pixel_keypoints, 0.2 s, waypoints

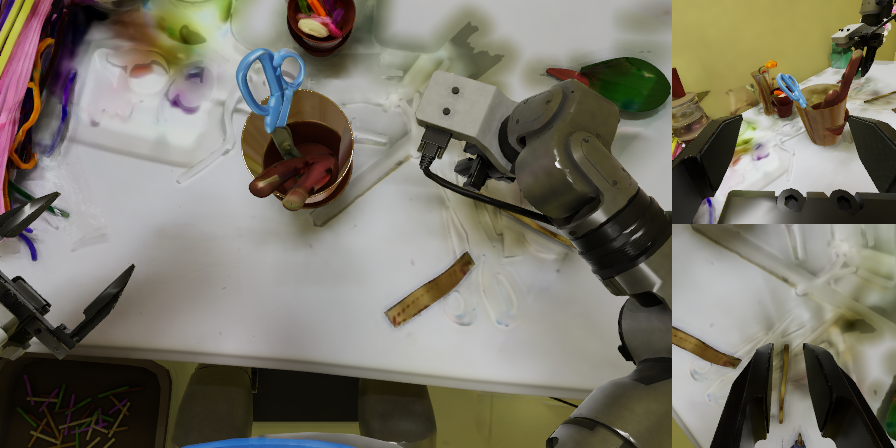R 133 -66 613, -26 6 96, 41 -90 17, 21. L -205 12 495, 69 -70 17, 68 72 14, 80. Camera 704, 6 -13 -99

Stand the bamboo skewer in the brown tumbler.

R684400612642474596661417596 L140682498298588501205453499
